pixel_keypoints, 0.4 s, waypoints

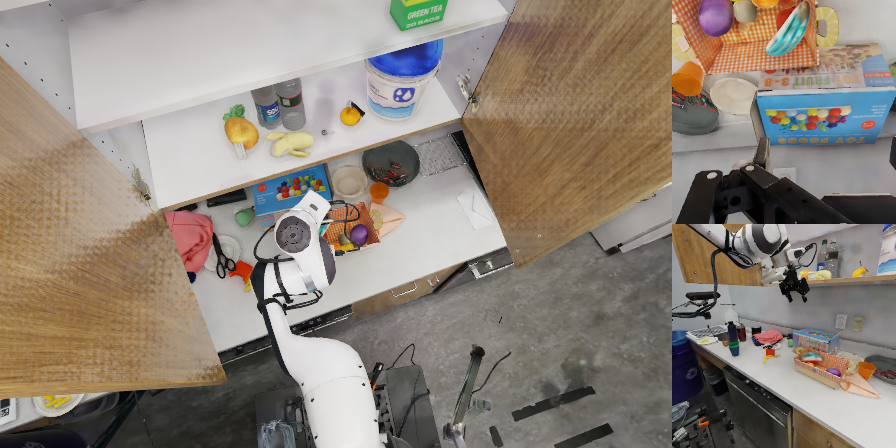R -92 -11 1027, -3 -10 100, -99 16 -1, 89. Camera 1356, 0 -39 -92

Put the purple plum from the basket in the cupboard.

R485515642508516617479516633
